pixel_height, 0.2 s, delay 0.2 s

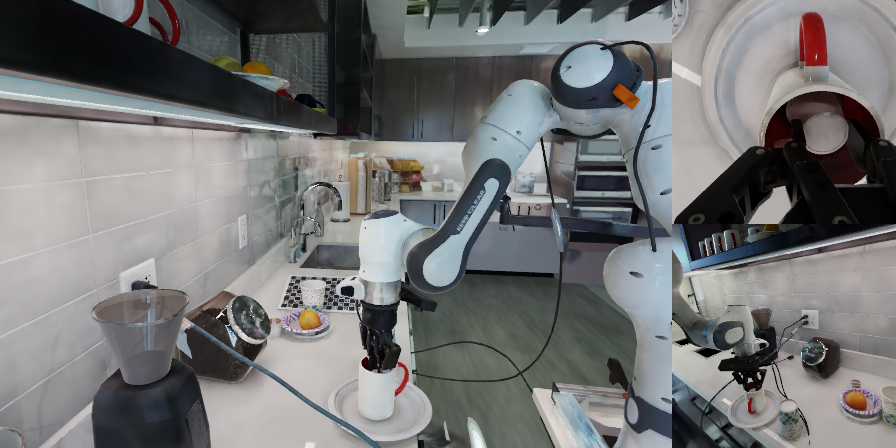R 90 481 775, 0 100 1, 38 1 -92, 36. Camera 575, 0 20 98, 100 0 0

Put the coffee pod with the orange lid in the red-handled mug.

R376373091499500500464
